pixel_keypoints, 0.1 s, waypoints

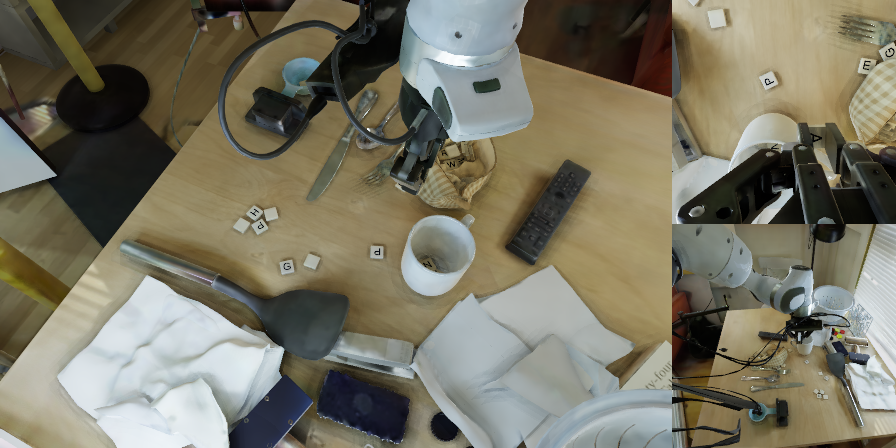R 94 -54 539, -2 49 87, 49 -75 44, 17. Camera 596, 0 -47 -88

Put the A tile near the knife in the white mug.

R620373444590481466600463450
